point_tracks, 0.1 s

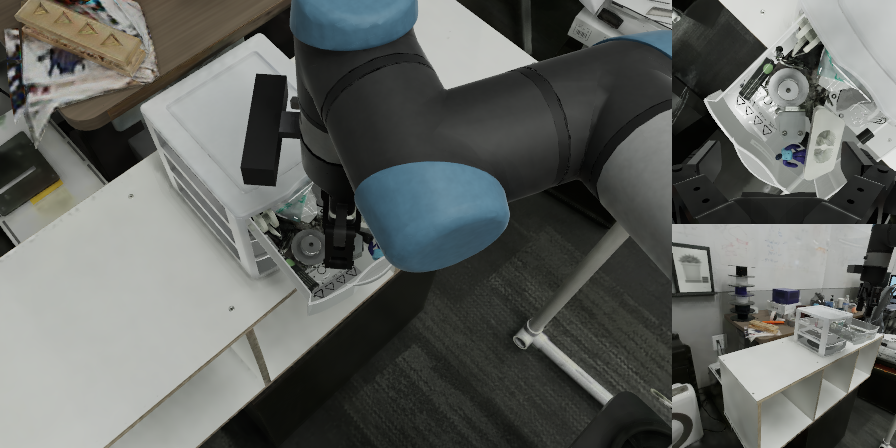R 7 -7 642, -1 45 89, 8 -89 45, 85. Camera 785, 1 -45 -89
0: (346.2, 150.7, 0.535)
1: (339.2, 265.8, 0.619)
2: (346.7, 172.4, 0.666)

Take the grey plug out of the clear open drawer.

0: (347.0, 166.6, 0.554)
1: (343.1, 257.6, 0.646)
2: (344.4, 201.4, 0.675)
